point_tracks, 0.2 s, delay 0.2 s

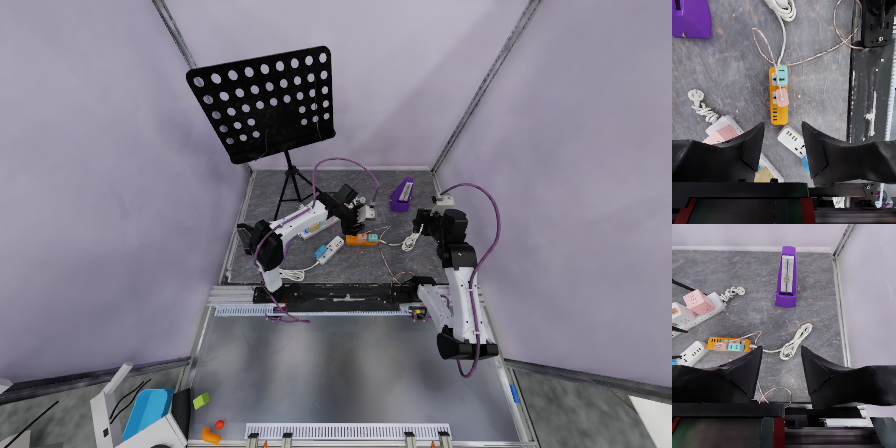R 342 -13 780, 0 -53 85, 100 -1 -1, 63. L 87 16 872, 65 39 65, -6 88 -47, 56. Camera 941, -1 -48 -88
0: (436.1, 238.7, 0.678)
1: (412.4, 220.7, 0.780)
2: (433.6, 220.5, 0.780)
10: (338.3, 216.3, 0.794)
11: (355.8, 235.6, 0.854)
12: (356.0, 220.1, 0.890)

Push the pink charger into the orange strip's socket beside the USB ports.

done
